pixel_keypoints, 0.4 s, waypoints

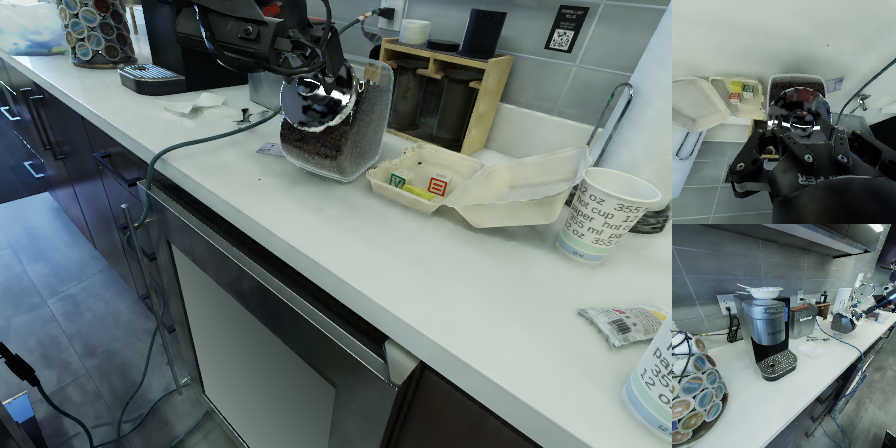R -39 -212 534, 27 35 90, -85 -36 39, 70. Camera 297, 9 -82 -56

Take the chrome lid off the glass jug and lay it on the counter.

R441183501488295515461284487
